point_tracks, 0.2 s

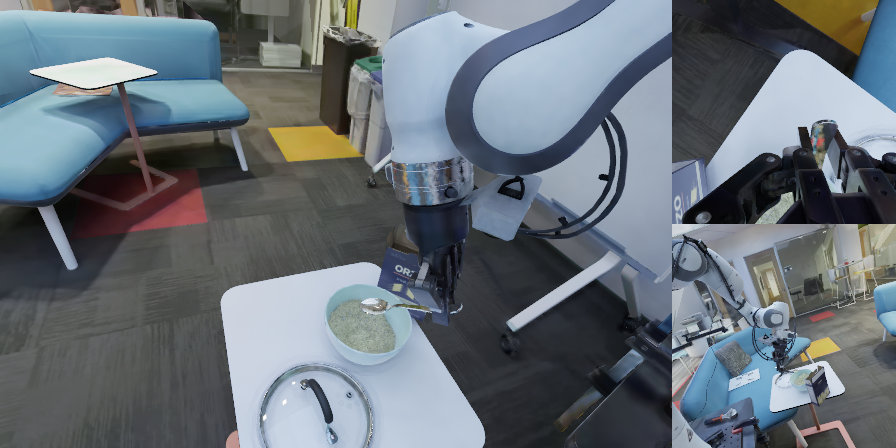R 145 117 479, 18 91 38, -58 41 -71, 15. Camera 546, 12 -80 -58
0: (436.7, 230.3, 0.433)
1: (448.1, 302.9, 0.491)
2: (438.8, 318.0, 0.467)

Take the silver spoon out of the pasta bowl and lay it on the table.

0: (433.7, 228.6, 0.434)
1: (443.8, 304.1, 0.487)
2: (438.2, 312.9, 0.472)
